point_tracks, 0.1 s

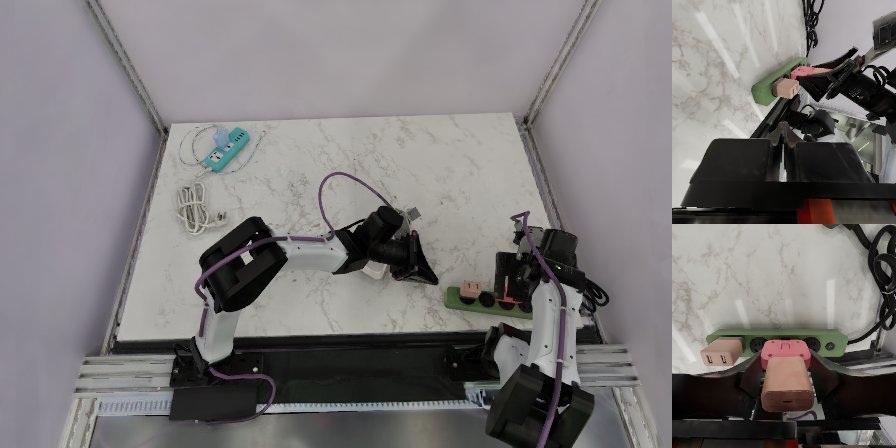R 401 155 928, 9 9 99, 99 9 -10, 65. L 216 120 916, 89 24 40, 46 -31 -83, 0. Camera 956, -3 -52 -86
0: (532.5, 296.8, 0.809)
1: (493.0, 290.3, 0.932)
2: (531.6, 294.4, 0.924)
10: (387.3, 267.1, 0.868)
11: (434.9, 276.6, 0.907)
12: (429.1, 278.4, 0.924)

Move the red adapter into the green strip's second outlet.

0: (532.5, 296.7, 0.809)
1: (488.5, 289.7, 0.933)
2: (536.2, 294.7, 0.923)
